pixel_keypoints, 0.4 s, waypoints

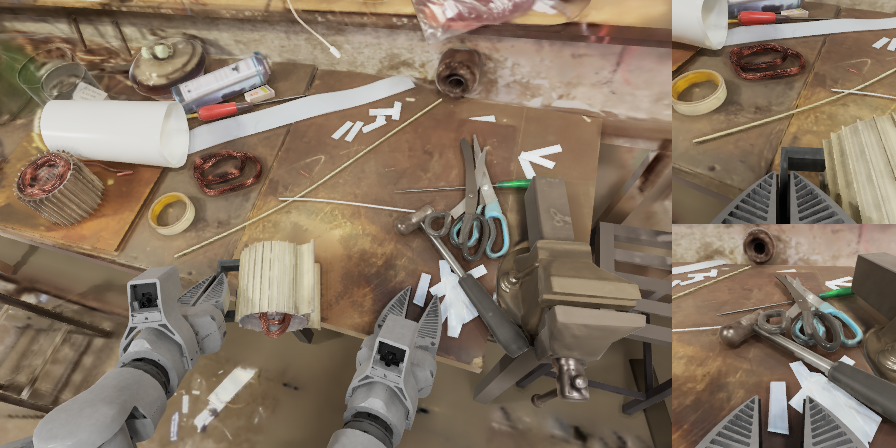R 133 120 671, 39 -46 80, 92 25 -30, 33. L -191 94 686, 6 -30 95, 99 -11 -9, 7. Base. Camera 687, -14 -49 -86

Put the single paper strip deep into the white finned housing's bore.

R563689515566603512599618512 L353644500388586501376588500 B500500500
